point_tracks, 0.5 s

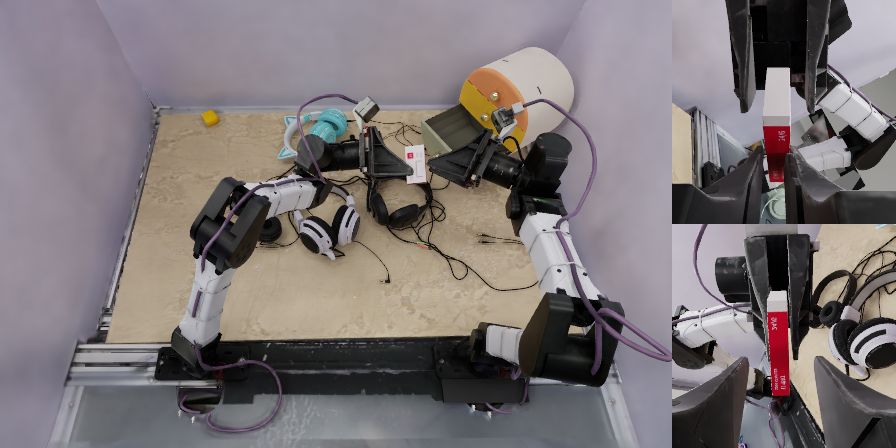R 196 -119 802, -85 -43 31, 30 9 95, 46. L 144 -111 816, 95 -4 -29, -30 -7 -95, 14. Camera 954, 0 -48 -88
0: (495.4, 188.1, 0.765)
1: (435.0, 159.5, 0.770)
2: (437.2, 167.2, 0.833)
10: (349.9, 173.2, 0.851)
11: (406.8, 166.8, 0.800)
12: (409.0, 170.1, 0.832)

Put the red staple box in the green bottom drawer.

0: (476.7, 179.6, 0.776)
1: (417.4, 151.3, 0.780)
2: (421.0, 158.8, 0.844)
10: (349.9, 173.2, 0.851)
11: (407.3, 167.5, 0.807)
12: (408.5, 169.5, 0.826)
